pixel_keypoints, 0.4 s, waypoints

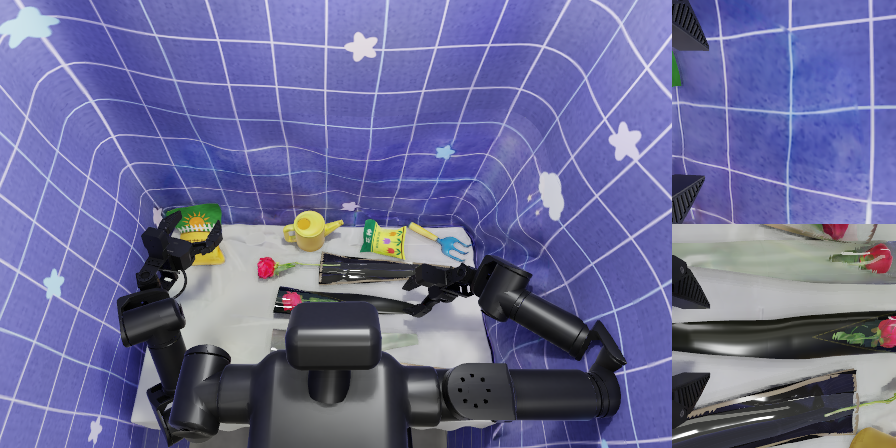R 210 223 1216, -51 40 76, 5 -87 49, 61. L -366 -26 1132, 24 -68 69, 97 22 -11, 108. Camera 1235, 1 -50 -87

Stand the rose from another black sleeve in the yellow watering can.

R586608543560645538559602541 L346533500
